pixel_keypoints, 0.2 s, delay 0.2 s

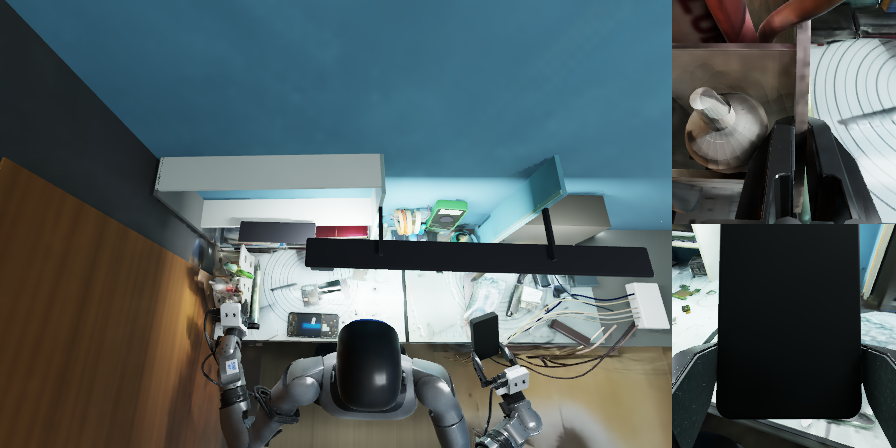R 392 327 888, -30 -78 55, 95 -28 12, 71. L -266 226 986, 3 -60 80, 100 1 -2, 5. Camera 1105, -2 -35 -94

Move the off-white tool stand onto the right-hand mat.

R679763499639696499665683497 L403678496420624496414623496
